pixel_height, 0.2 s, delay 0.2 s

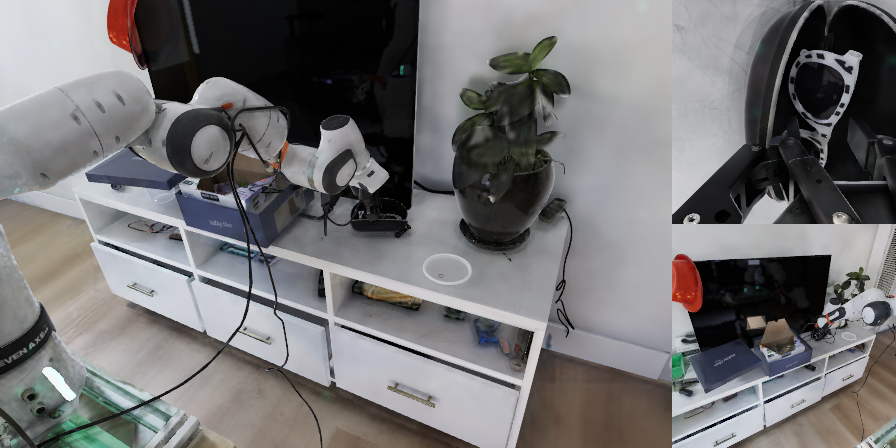R 71 673 1078, 28 91 29, 8 -33 94, 40. Camera 722, -4 54 84, 100 7 0

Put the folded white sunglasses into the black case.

R377204087500500500501
